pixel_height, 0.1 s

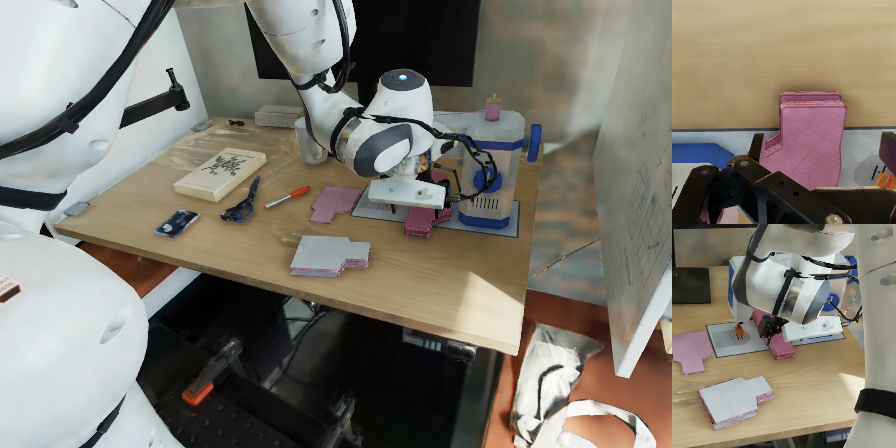R 114 554 746, 10 96 26, -94 1 35, 88. Camera 610, -7 60 80, 99 11 0

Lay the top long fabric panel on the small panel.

R418216043500499501500
